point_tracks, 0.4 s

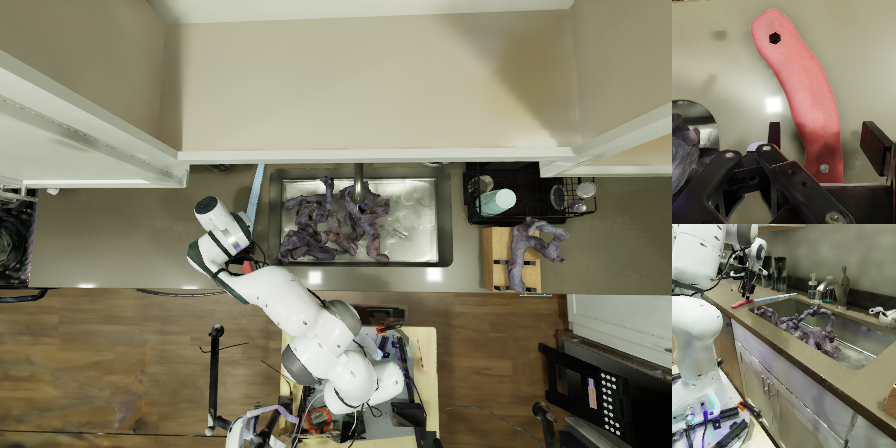R -358 119 1122, 3 50 86, -100 -6 7, 61. Camera 1150, -6 -10 -99
0: (232.1, 240.8, 1.019)
1: (252.9, 255.8, 1.119)
2: (232.4, 254.3, 1.125)

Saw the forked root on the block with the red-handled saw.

0: (234.6, 241.9, 1.041)
1: (254.6, 256.1, 1.142)
2: (234.7, 254.6, 1.148)
